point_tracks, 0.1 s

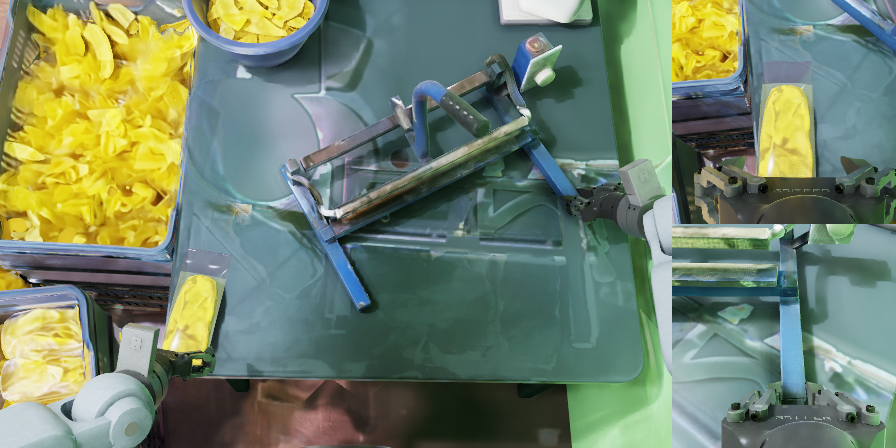R 428 -53 1366, -26 -18 95, 88 -45 15, 27. L -252 191 1214, 8 -14 99, 98 17 -5, 102. Camera 1306, 0 -32 -95
0: (610.1, 205.5, 1.252)
1: (559.7, 200.7, 1.363)
2: (581.0, 189.5, 1.370)
10: (157.7, 365.9, 1.095)
11: (217.4, 348.7, 1.210)
12: (144.2, 335.3, 1.217)

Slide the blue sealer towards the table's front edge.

0: (608.8, 212.1, 1.239)
1: (564.2, 201.2, 1.351)
2: (573.6, 196.6, 1.354)
10: (157.7, 365.7, 1.095)
11: (217.7, 348.5, 1.210)
12: (143.8, 335.1, 1.217)
